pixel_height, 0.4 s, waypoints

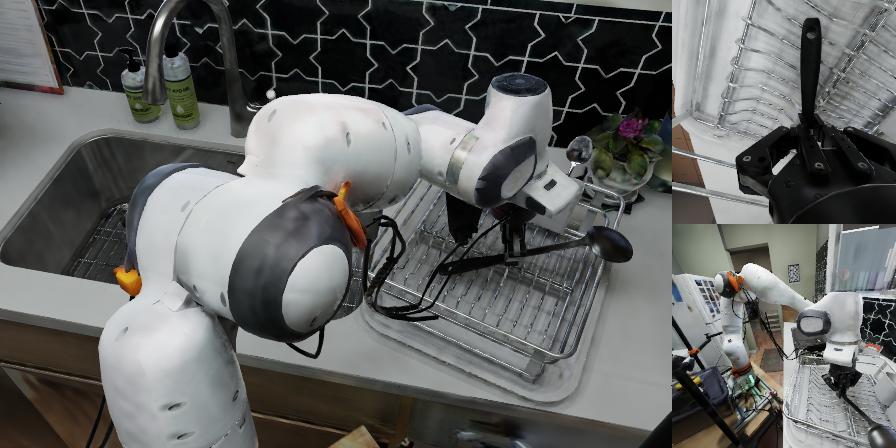R 292 759 628, 17 98 -1, 9 0 100, 15. Camera 848, 0 73 68, 100 0 0

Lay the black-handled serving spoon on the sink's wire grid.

R490210190499496504485
